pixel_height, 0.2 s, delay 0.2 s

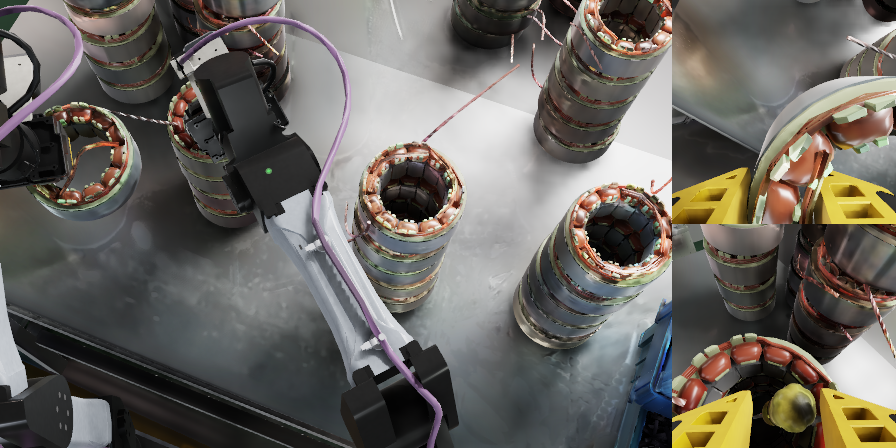R -136 847 514, -32 59 74, 86 -14 49, 34. L -321 781 398, -6 93 35, 99 1 16, 29. Camera 1100, 0 92 38, 100 0 0

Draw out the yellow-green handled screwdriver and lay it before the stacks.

R228100238500503497499 L036160319500500500471
